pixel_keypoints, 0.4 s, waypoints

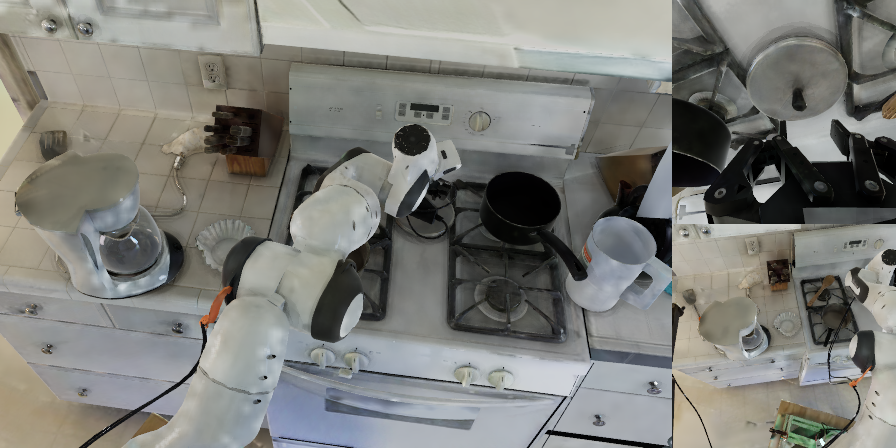R 215 -81 1456, 21 23 95, -87 -39 29, 54. Camera 1201, 1 -61 -79

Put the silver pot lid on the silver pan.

R585430501603460501574442502
